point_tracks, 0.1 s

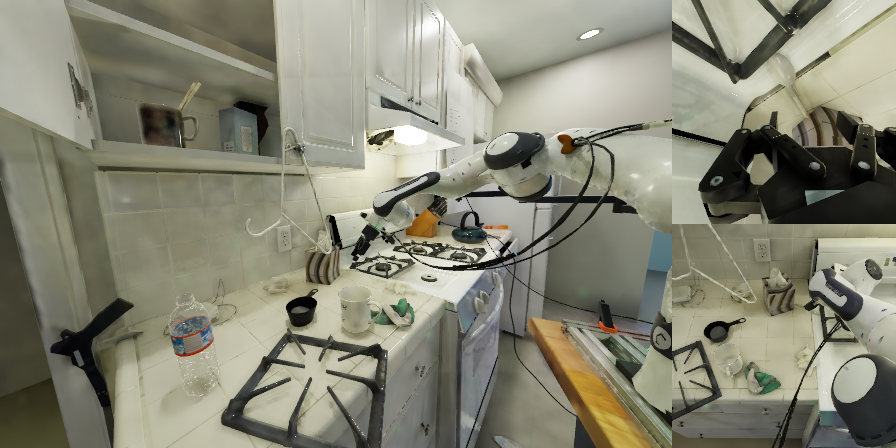R 81 152 995, -54 83 13, 2 16 -99, 69. Camera 376, -3 -99 -15
0: (368.5, 235.5, 0.980)
1: (352.9, 254.4, 1.039)
2: (354.8, 260.5, 0.951)

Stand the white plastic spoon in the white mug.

0: (367.1, 237.3, 0.994)
1: (351.1, 255.8, 1.049)
2: (353.3, 261.6, 0.962)
